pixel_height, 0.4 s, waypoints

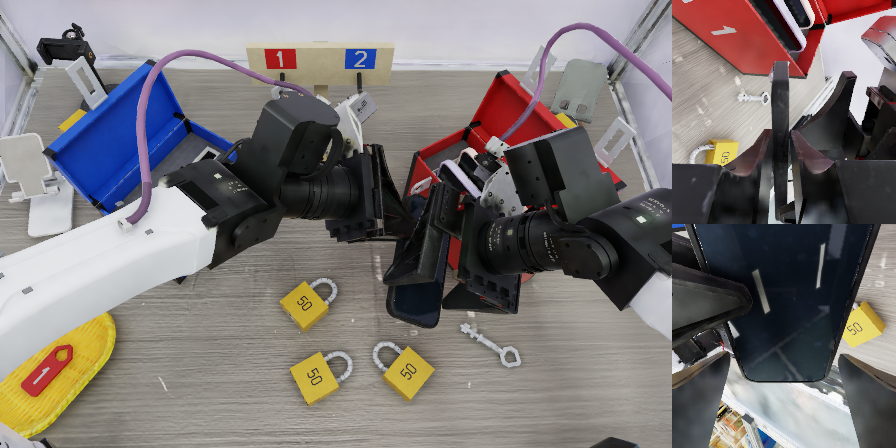R 113 532 214, -55 79 26, 81 59 -8, 86. L 92 515 280, 82 51 27, 57 -78 -25, 13. Camera 720, 2 88 48, 100 -2 0

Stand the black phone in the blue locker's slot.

R434284199499500500501 L404227205500500500487
